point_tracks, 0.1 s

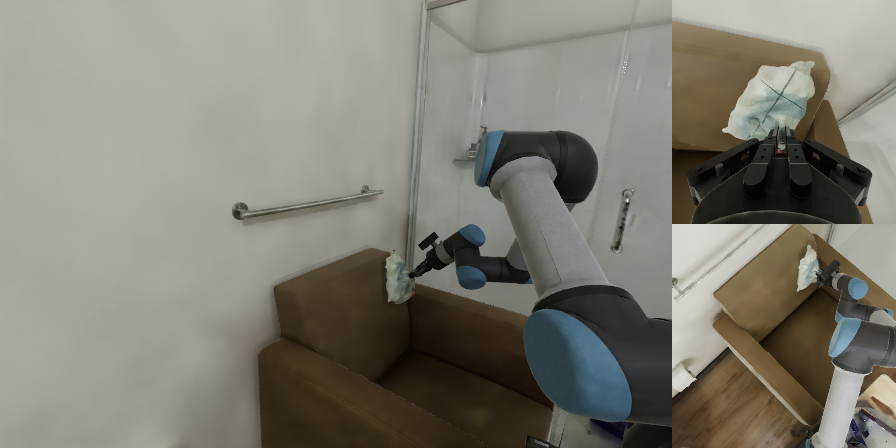R 288 183 1207, -48 52 71, 64 -35 69, 9. Camera 448, 2 -97 -23
0: (436.3, 259.1, 1.123)
1: (411.9, 275.3, 1.197)
2: (415.7, 271.7, 1.217)

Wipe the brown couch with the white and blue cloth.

0: (429.5, 254.5, 1.139)
1: (406.4, 270.1, 1.217)
2: (409.0, 267.7, 1.231)
